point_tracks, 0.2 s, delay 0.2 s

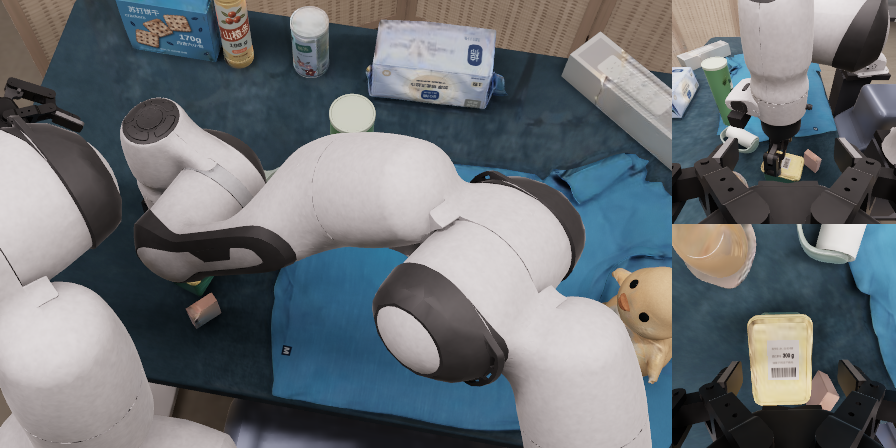R -208 29 1257, 2 45 89, 89 40 -22, 85. L -343 -86 1062, 85 36 38, -18 88 -43, 85. Camera 1237, 0 -44 -90
0: (183.1, 205.7, 1.150)
1: (168.0, 229.7, 1.269)
2: (227.7, 257.6, 1.245)
10: (-30.0, 117.6, 1.017)
11: (52.7, 191.9, 1.040)
12: (79.1, 121.8, 1.085)

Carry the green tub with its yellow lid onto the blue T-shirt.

0: (181.7, 211.9, 1.170)
1: (165.8, 233.7, 1.289)
2: (224.5, 262.1, 1.267)
10: (-30.0, 117.8, 1.017)
11: (52.8, 192.0, 1.040)
12: (79.1, 121.8, 1.085)
